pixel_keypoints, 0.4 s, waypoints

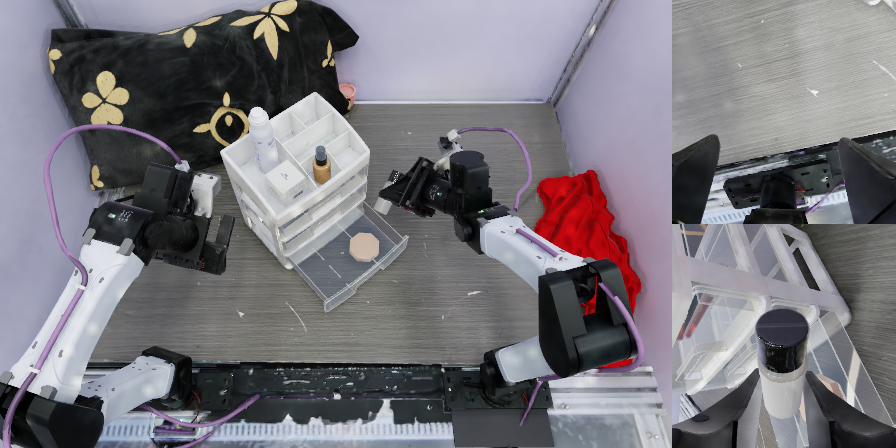R 112 -60 970, -61 -35 71, 66 27 70, 30. L -247 61 861, 12 9 99, 97 21 -14, 87. Camera 966, -1 -49 -87

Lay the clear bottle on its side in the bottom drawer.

R544520463515519510521530478 L334548500393561500336540500
